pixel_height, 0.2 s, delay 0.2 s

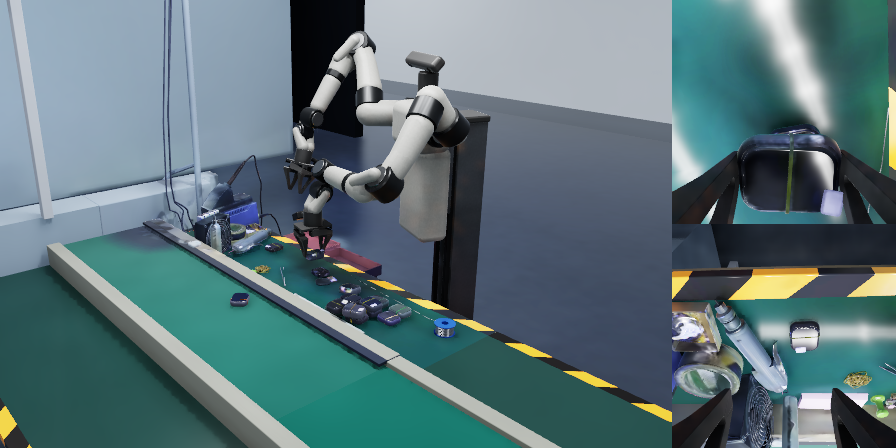R -136 660 2159, -24 95 -19, 64 1 -77, 56. L -69 778 1886, 0 100 0, 89 0 46, 55. Camera 842, 0 34 94, 100 0 0

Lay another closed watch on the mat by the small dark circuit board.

R296188182500500500501 L308254046501488500459
